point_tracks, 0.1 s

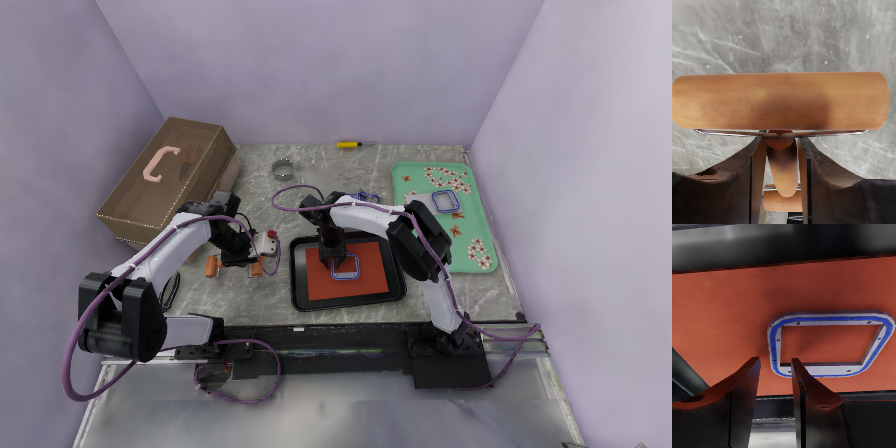R -12 122 897, 0 53 85, 100 -4 3, 27. L -257 101 825, 33 47 82, 6 86 -51, 23. Camera 862, 2 -50 -86
0: (332.0, 245.5, 0.795)
1: (324.6, 263.8, 0.896)
2: (339.9, 263.2, 0.898)
10: (217.2, 241.9, 0.726)
11: (244.4, 266.7, 0.814)
12: (246.0, 252.8, 0.836)

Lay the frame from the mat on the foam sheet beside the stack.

0: (332.3, 245.3, 0.804)
1: (324.4, 263.3, 0.905)
2: (339.9, 262.6, 0.907)
10: (217.2, 241.9, 0.726)
11: (244.8, 262.9, 0.820)
12: (245.6, 256.5, 0.830)
